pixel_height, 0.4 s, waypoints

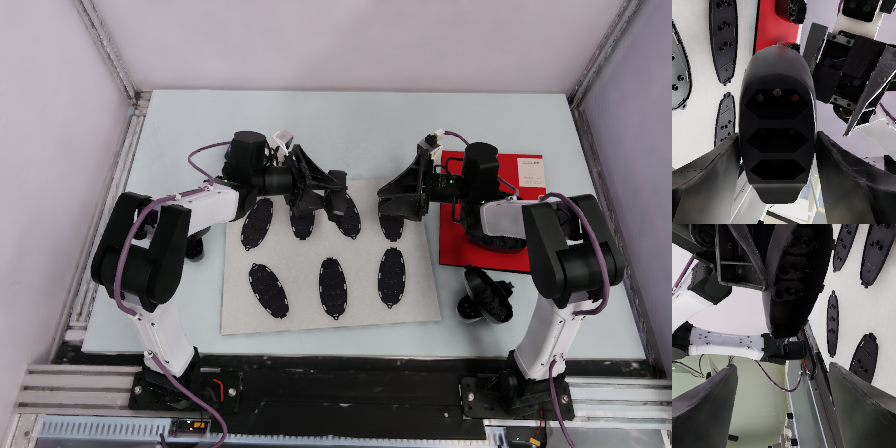R 94 792 502, -98 11 19, 13 99 8, 68. L -12 809 528, 88 36 30, 34 -93 13, 53. Camera 945, 0 87 49, 100 0 0

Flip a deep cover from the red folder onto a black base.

R411206136518475477501 L307195111507501576459
